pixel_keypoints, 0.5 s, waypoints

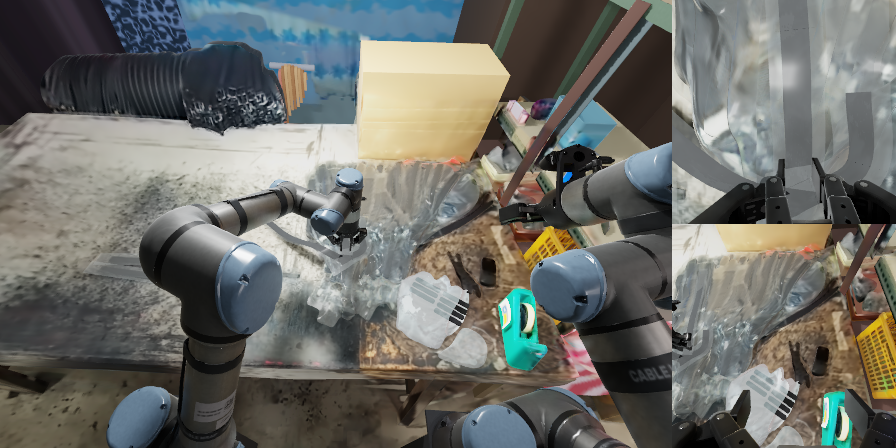R 403 -6 659, 2 18 98, 100 5 -2, 88. L 33 80 1057, -1 65 76, 100 -2 3, 29. Camera 926, 2 -65 -76

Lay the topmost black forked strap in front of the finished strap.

L511503503515536503504536503
